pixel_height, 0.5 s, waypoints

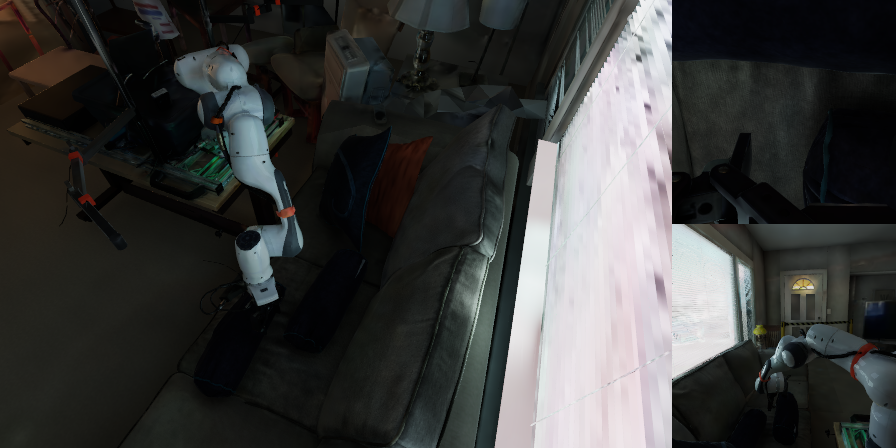R -211 1136 519, 7 96 -27, 36 23 91, 88. Camera 1449, 0 77 64, 100 0 0

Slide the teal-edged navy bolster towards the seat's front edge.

R273333238500500500500
